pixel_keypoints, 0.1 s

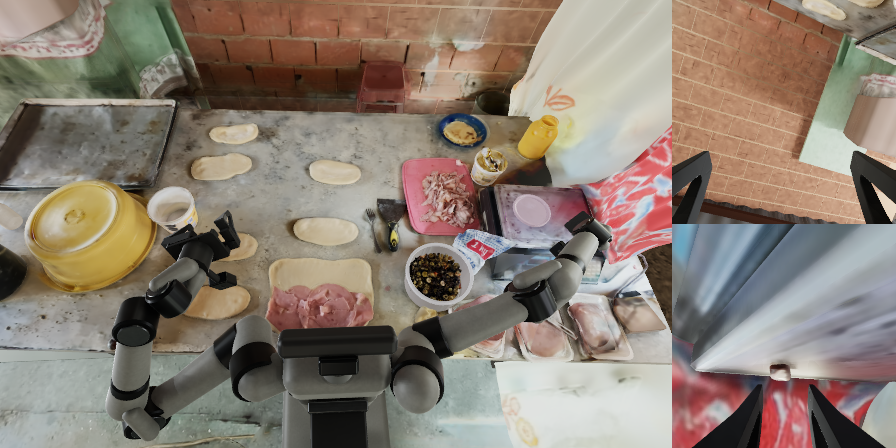R 765 25 1113, 59 6 80, -51 -74 43, 28. L -265 -3 765, -4 -63 78, -93 30 19, 89. Camera 1102, 1 -51 -86

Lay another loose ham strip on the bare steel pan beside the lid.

R747506495755520495739500499
